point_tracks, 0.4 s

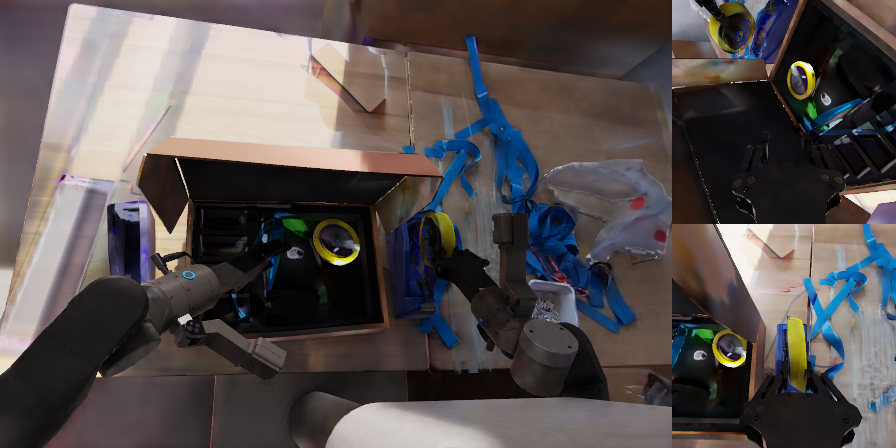R 189 45 742, -22 -46 86, 97 -3 23, 19. L -92 48 648, 49 -21 84, -63 59 51, 43. Camera 856, 22 -30 -93
0: (481.9, 291.5, 0.638)
1: (435.8, 250.5, 0.737)
2: (456.5, 249.4, 0.746)
10: (216.2, 281.6, 0.547)
11: (263.1, 267.1, 0.664)
12: (286.2, 244.1, 0.632)

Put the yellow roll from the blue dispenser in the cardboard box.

0: (492.8, 327.0, 0.636)
1: (443.9, 275.6, 0.724)
2: (454.4, 271.1, 0.727)
10: (170.4, 292.0, 0.534)
11: (225.7, 275.2, 0.653)
12: (242.7, 242.2, 0.619)
